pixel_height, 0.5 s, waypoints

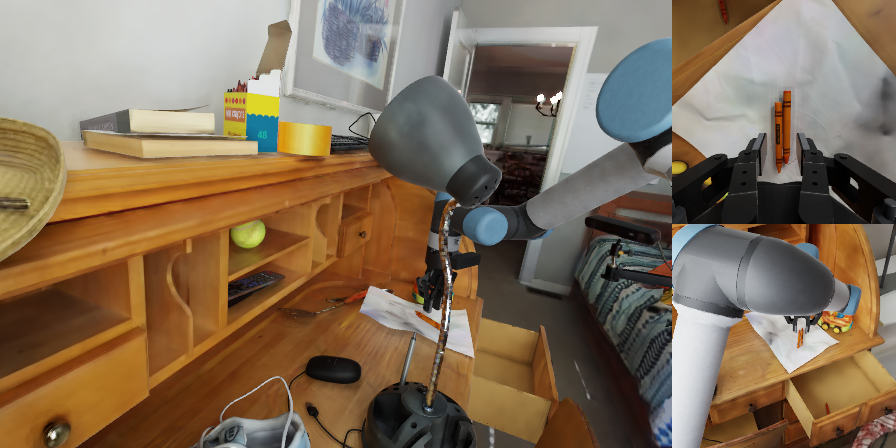R 290 418 856, 0 100 0, -81 0 -58, 28. Camera 645, 2 26 97, 100 -10 0

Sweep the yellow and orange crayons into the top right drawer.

R430314196500500500501
